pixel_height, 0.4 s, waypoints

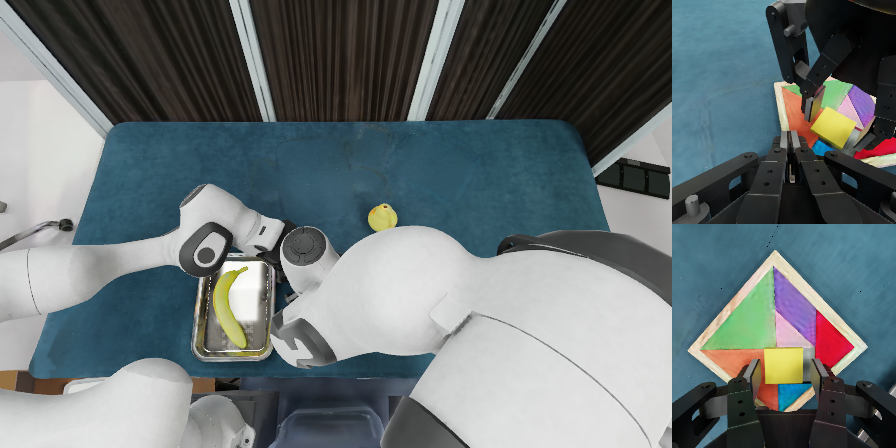R -51 848 191, 0 100 -1, -87 0 -50, 44. L -60 846 245, 69 66 -29, -38 0 -92, 1. Camera 877, 0 92 40, 100 0 0

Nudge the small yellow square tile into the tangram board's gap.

R316294031500499500501 L313272024500500500499
